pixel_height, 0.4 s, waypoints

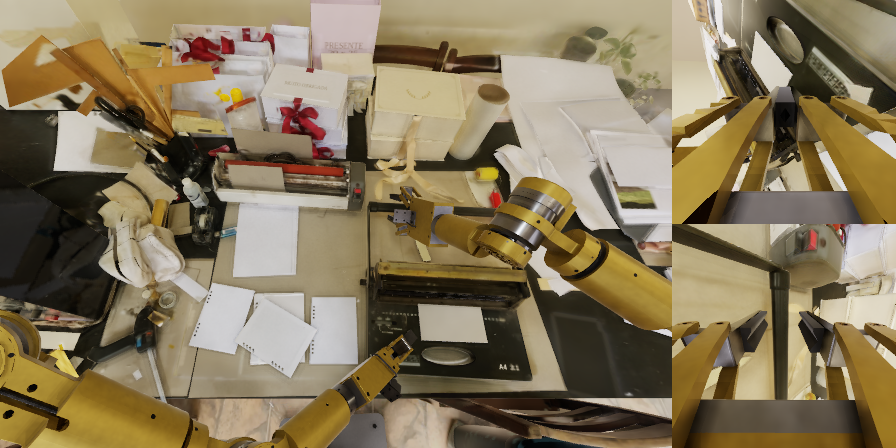R 171 621 387, -16 76 63, 4 -64 77, 43. L 169 622 73, 62 65 43, -54 76 -37, 0. Camera 703, 3 88 48, 100 -4 0

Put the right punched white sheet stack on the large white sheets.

R398208101499500499502 L408339084500500500500
